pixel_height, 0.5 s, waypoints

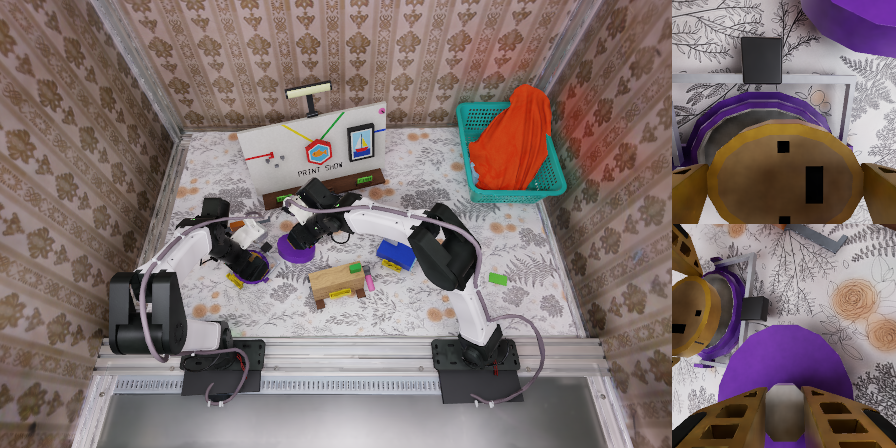R -128 875 454, -61 79 7, 53 33 78, 18. L -253 899 397, 26 95 14, 77 -12 -63, 84. Camera 949, -2 87 49, 100 3 0

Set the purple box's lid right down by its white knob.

R297238078500499500487 L248262043503501505493
